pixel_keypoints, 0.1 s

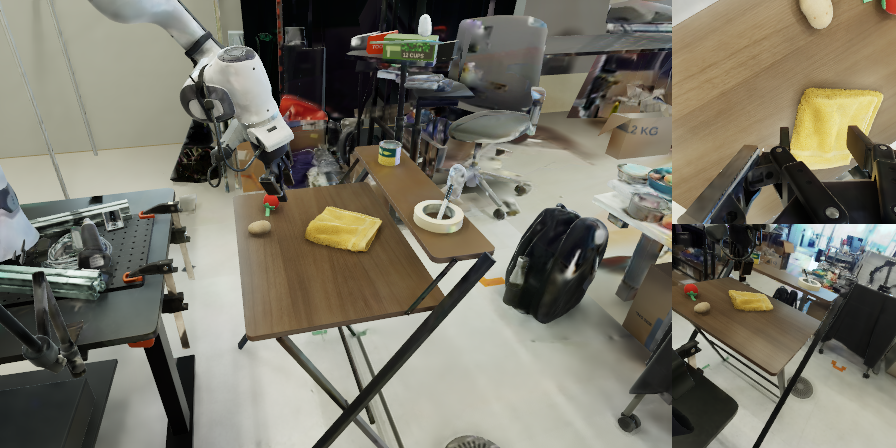R -121 -81 1071, 20 69 70, 20 -72 66, 55. Camera 670, 0 -85 -52

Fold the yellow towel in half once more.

R452405512462479516471441515
